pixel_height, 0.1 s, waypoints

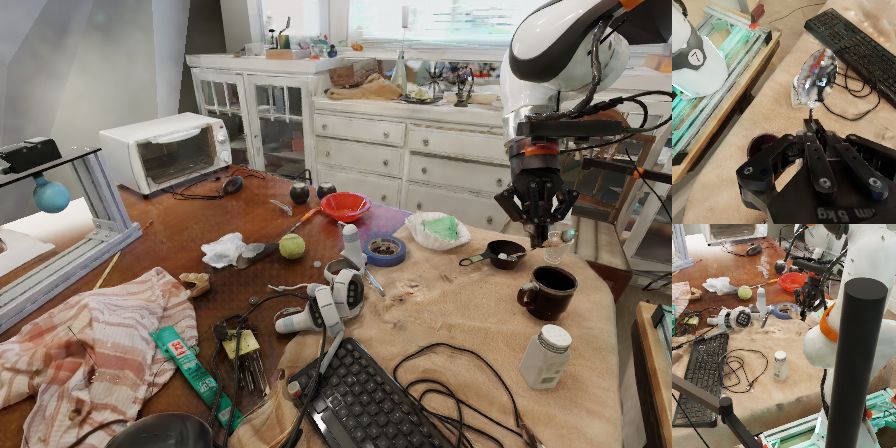R 333 313 461, -1 77 -64, -100 2 3, 8. Camera 506, -1 52 86, 100 1 0

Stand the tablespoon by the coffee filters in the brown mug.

R577236213485506502493
